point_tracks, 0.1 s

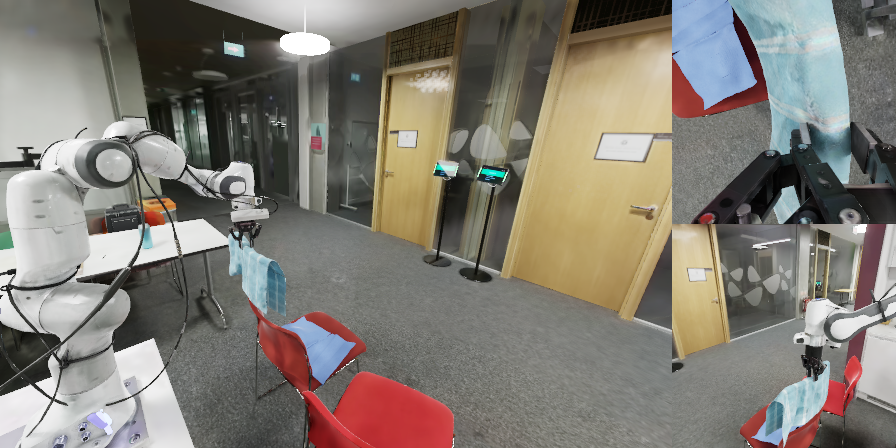R -376 91 1135, -5 95 32, -88 11 -47, 35. Camera 1495, 3 -95 -30
0: (244.7, 218.6, 1.096)
1: (253.0, 244.9, 1.148)
2: (239.5, 246.8, 1.122)

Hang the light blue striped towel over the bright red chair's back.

0: (249.9, 216.9, 1.054)
1: (254.2, 245.2, 1.094)
2: (249.1, 246.0, 1.085)
